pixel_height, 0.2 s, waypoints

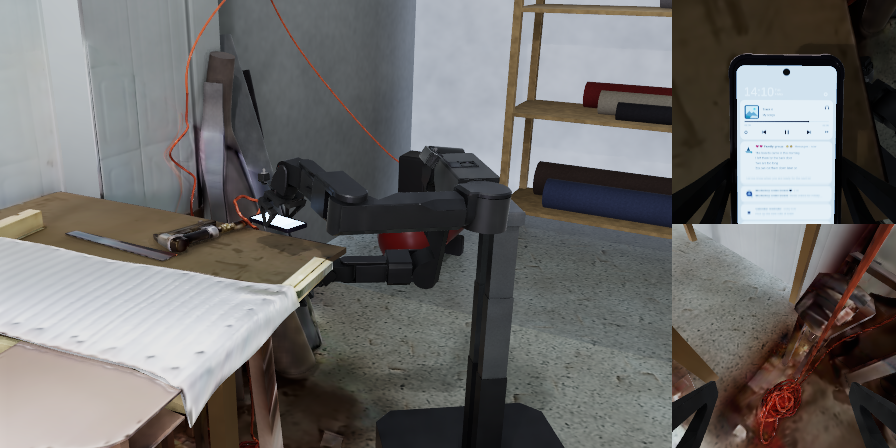R -167 1030 2130, -84 54 -1, -9 -13 99, 99. L -167 689 1921, -27 93 23, 68 1 73, 82. Base. Camera 790, 0 34 94, 100 0 0

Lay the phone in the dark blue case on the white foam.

L277219103502500500459 B500500500
